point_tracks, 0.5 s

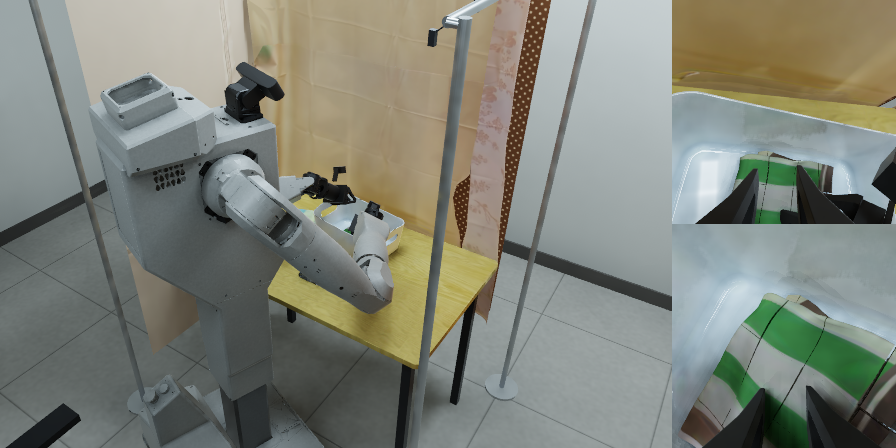R 90 32 2185, -14 21 97, 91 41 5, 26. L 55 -87 2173, 69 24 68, 69 3 -72, 25. Camera 1307, 0 -83 -56
0: (366.6, 226.0, 2.069)
1: (354.6, 230.2, 2.184)
2: (365.9, 235.3, 2.186)
10: (328.1, 191.2, 2.092)
11: (355.4, 200.3, 2.157)
12: (346.7, 200.3, 2.190)

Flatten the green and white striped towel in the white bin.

0: (367.3, 226.8, 2.075)
1: (355.1, 230.8, 2.189)
2: (366.7, 236.0, 2.192)
10: (328.1, 191.2, 2.092)
11: (355.6, 200.3, 2.157)
12: (346.6, 200.3, 2.190)
